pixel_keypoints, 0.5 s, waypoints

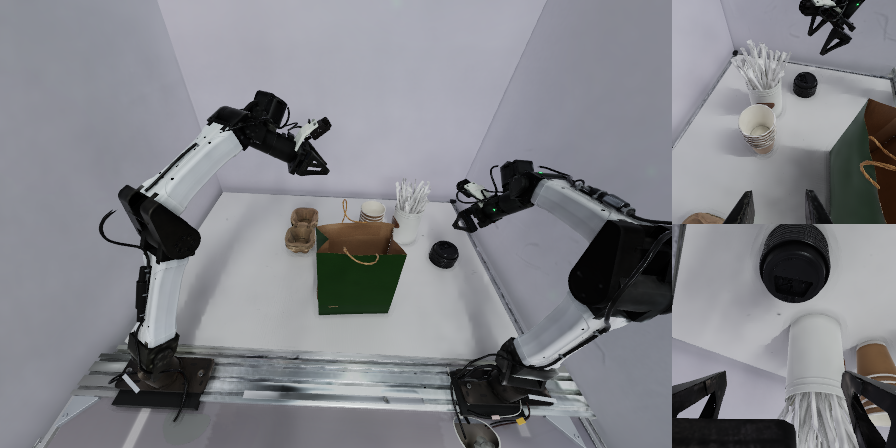R 409 -12 758, -23 28 93, -87 38 -33, 87. L -33 -151 646, 82 28 49, 21 66 -72, 31. Camera 696, 3 -74 -67

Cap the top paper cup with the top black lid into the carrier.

R648497596631503583607521580 L447387503489423506487411497
